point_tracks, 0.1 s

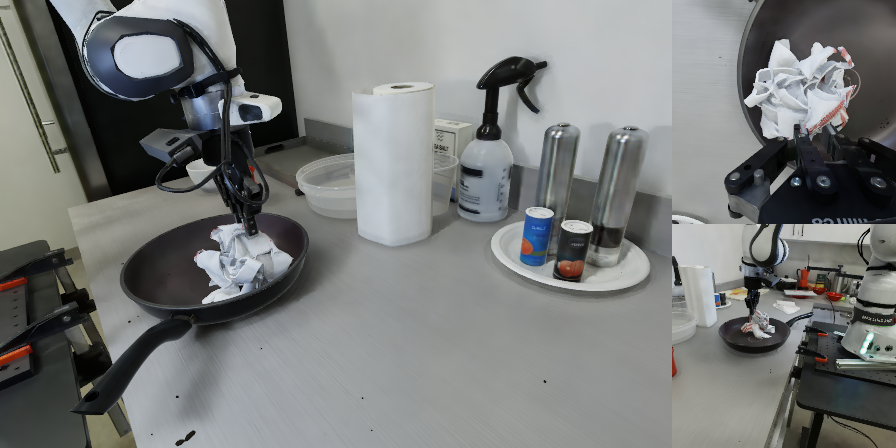R -141 7 640, 13 89 43, -61 -26 75, 20. Camera 384, -8 -89 -44
0: (229.6, 156.1, 0.589)
1: (253.9, 231.8, 0.625)
2: (242.7, 225.0, 0.655)

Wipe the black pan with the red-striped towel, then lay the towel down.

0: (224.8, 172.2, 0.602)
1: (243.1, 243.8, 0.647)
2: (237.8, 239.8, 0.661)
